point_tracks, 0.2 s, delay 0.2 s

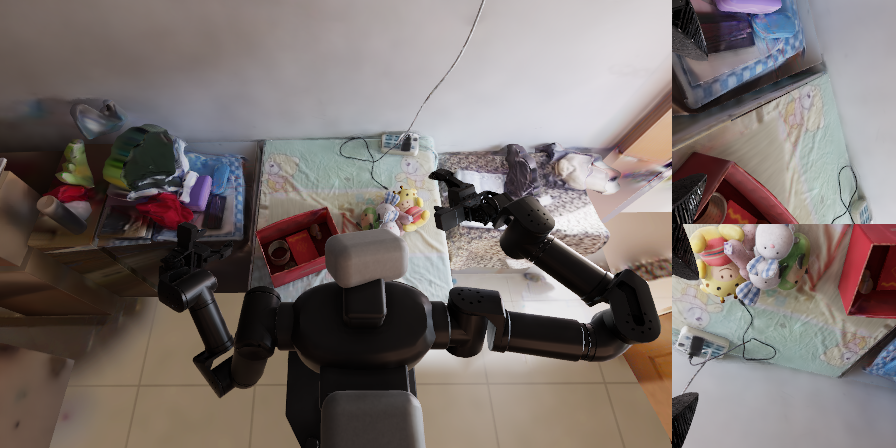R 284 -98 1149, -41 -24 88, -26 -89 -37, 92. L -390 36 1291, 30 -40 87, 92 35 -15, 92. Camera 1382, -1 -46 -89
0: (458.0, 198.9, 1.044)
1: (433.5, 208.5, 1.170)
2: (427.3, 173.9, 1.129)
10: (198.8, 251.3, 1.187)
11: (235.1, 240.8, 1.283)
12: (205.9, 228.9, 1.300)

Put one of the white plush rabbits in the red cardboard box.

0: (467.4, 205.5, 1.041)
1: (441.0, 214.1, 1.166)
2: (437.9, 178.7, 1.127)
